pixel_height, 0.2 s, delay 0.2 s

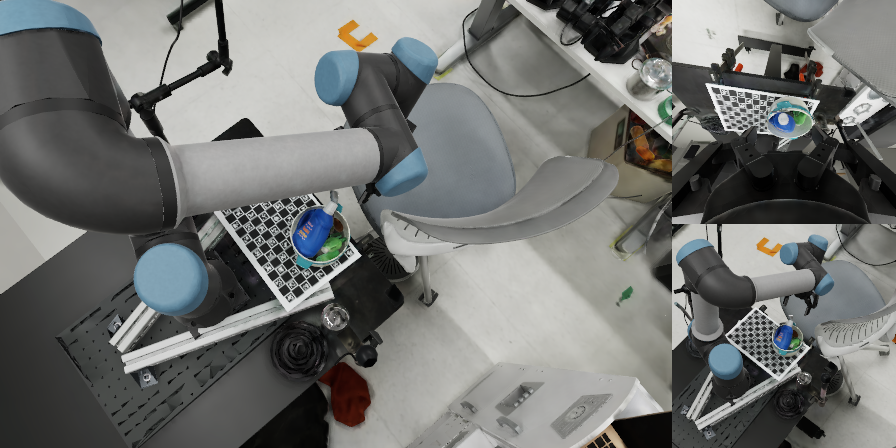R 17 844 307, -37 82 -43, 76 0 -65, 85. Camera 1160, 0 97 26, 100 0 0

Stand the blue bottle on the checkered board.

R340192299500500501459
